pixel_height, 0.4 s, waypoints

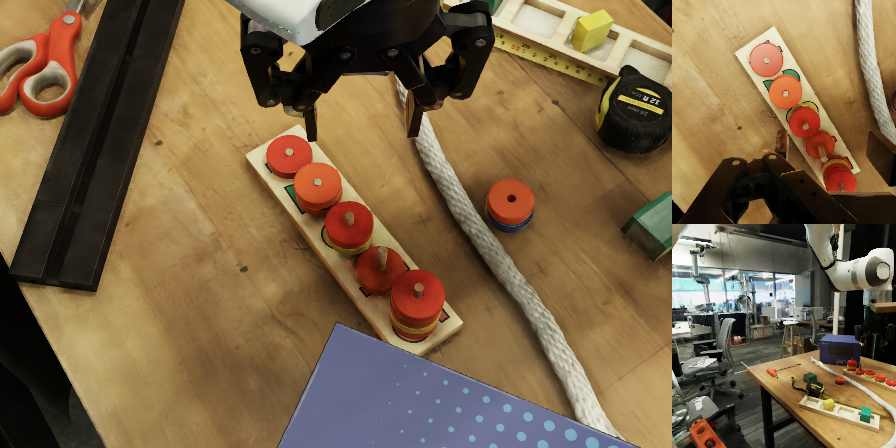R 18 440 309, -1 100 2, 100 0 5, 57. Camera 571, 0 88 47, 100 0 0

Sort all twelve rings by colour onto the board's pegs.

R317176045498496500499
